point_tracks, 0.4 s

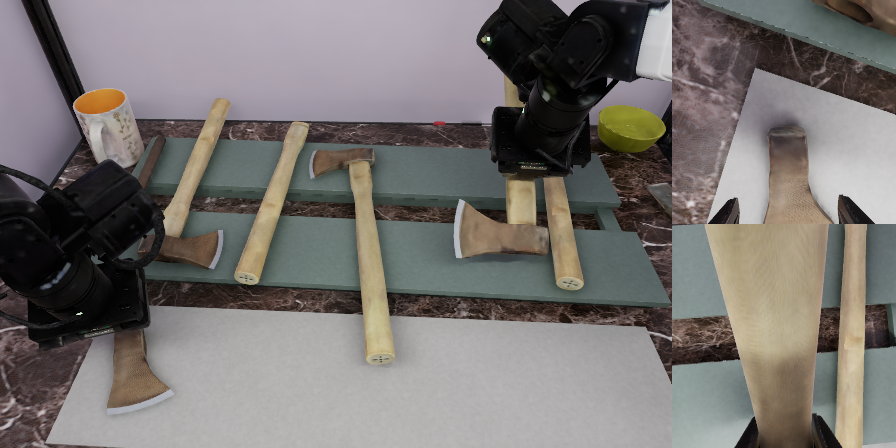R 234 -71 631, 10 32 94, 99 8 -13, 31. L -257 111 571, -10 44 89, 96 -20 20, 58. Camera 562, -1 -71 -70
0: (549.5, 118.9, 0.518)
1: (500.1, 166.6, 0.635)
2: (542.0, 169.2, 0.628)
10: (71.6, 287.3, 0.464)
11: (146.4, 313.2, 0.579)
12: (75.2, 329.2, 0.563)

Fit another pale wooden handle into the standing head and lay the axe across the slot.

0: (542.0, 147.4, 0.568)
1: (509.5, 203.6, 0.673)
2: (524.9, 204.2, 0.670)
10: (70.6, 288.1, 0.463)
11: (145.4, 314.7, 0.578)
12: (73.8, 330.7, 0.562)
